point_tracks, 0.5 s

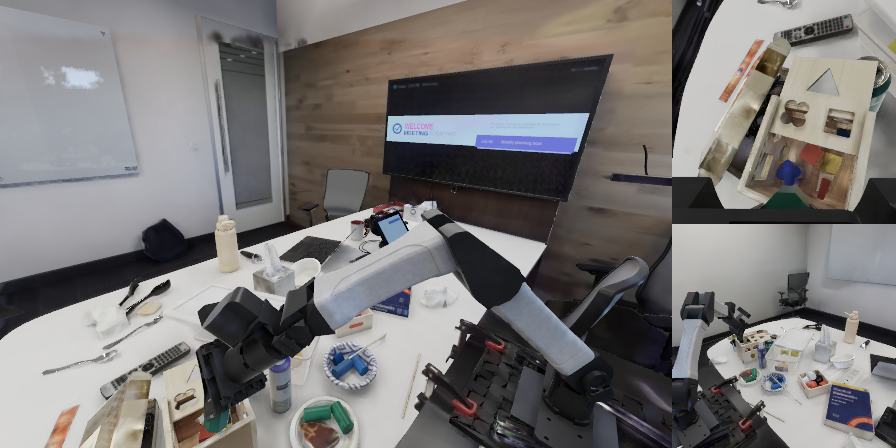R -198 312 458, -70 57 43, 55 5 83, 36. Camera 648, 3 -94 -34
0: (260.2, 386.0, 0.407)
1: (203.3, 417.4, 0.435)
2: (233.6, 400.2, 0.482)

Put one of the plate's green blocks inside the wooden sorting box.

0: (239.1, 387.0, 0.444)
1: (197.7, 411.2, 0.486)
2: (208.3, 405.7, 0.503)
